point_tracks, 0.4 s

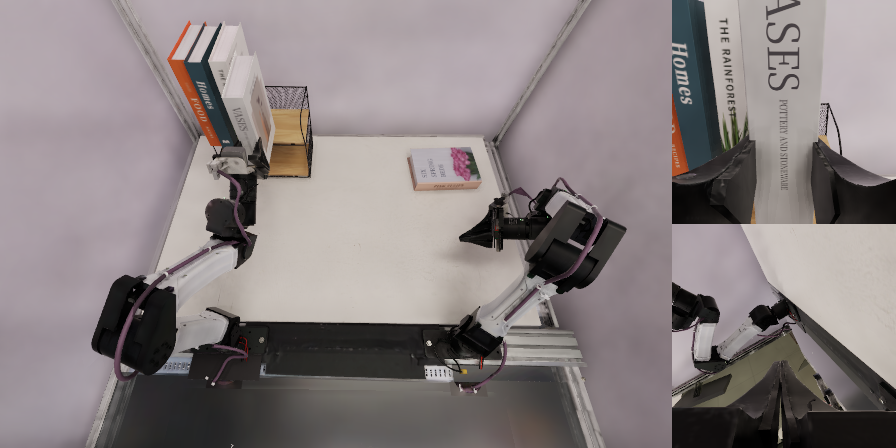R 343 33 798, -87 -1 49, 31 77 56, 0. L -200 -193 693, 1 -100 4, 100 1 -2, 37. Camera 845, -1 -50 -87
0: (517.2, 237.8, 0.739)
1: (464.4, 233.6, 0.792)
2: (464.9, 239.2, 0.804)
10: (248.3, 192.3, 0.689)
11: (261.8, 140.9, 0.693)
12: (237.3, 140.8, 0.694)

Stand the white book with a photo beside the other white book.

0: (517.2, 237.8, 0.739)
1: (464.4, 233.6, 0.792)
2: (464.9, 239.2, 0.803)
10: (254.1, 172.8, 0.732)
11: (264.6, 124.0, 0.732)
12: (245.5, 123.8, 0.733)
